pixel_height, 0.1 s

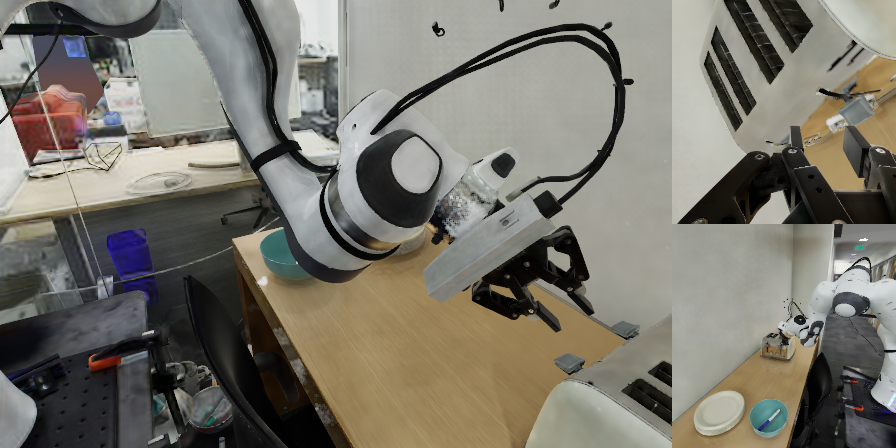R 273 312 371, 73 65 -23, -62 76 19, 39. Camera 514, -1 46 89, 100 1 0

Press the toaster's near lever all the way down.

R572316195500499500499
